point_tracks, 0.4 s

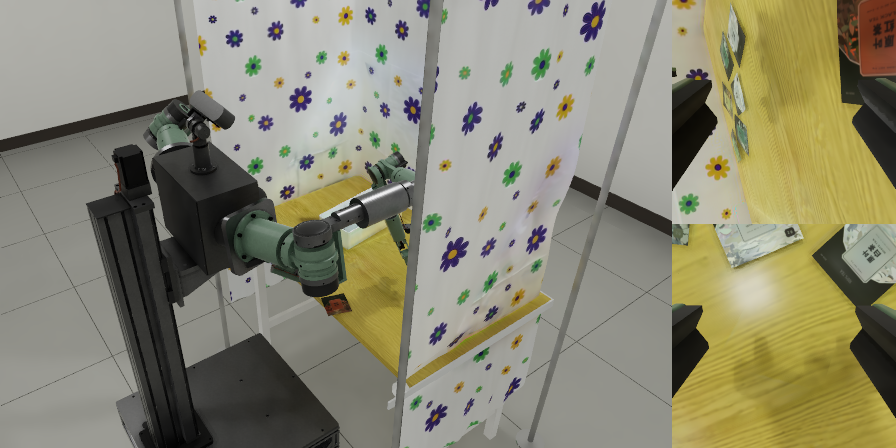R 225 101 1928, 33 74 58, 21 55 -81, 68. L -12 181 1882, 87 38 32, -50 73 47, 65. Camera 1293, 0 -83 -56
0: (395.0, 228.0, 1.858)
1: (401.2, 247.3, 1.964)
2: (409.2, 263.2, 1.892)
10: (298.8, 267.4, 1.844)
11: (325.7, 290.0, 1.902)
12: (338.8, 271.7, 1.863)

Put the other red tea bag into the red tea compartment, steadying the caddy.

0: (395.0, 228.0, 1.858)
1: (401.1, 247.1, 1.964)
2: (409.4, 263.4, 1.892)
10: (275.8, 279.0, 1.816)
11: (304.5, 302.1, 1.871)
12: (317.2, 282.8, 1.827)
